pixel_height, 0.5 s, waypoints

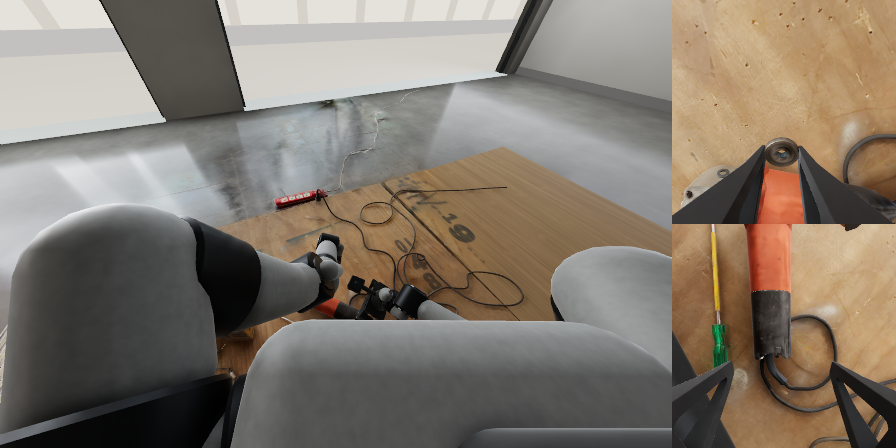R 108 715 299, -36 91 21, 44 -3 90, 90. L -22 763 455, 4 98 19, 98 0 -20, 29. Base. Camera 857, 1 73 69, 100 -2 0

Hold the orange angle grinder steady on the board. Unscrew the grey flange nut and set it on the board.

R365305148500500500501 L329275059505487500471 B500500500
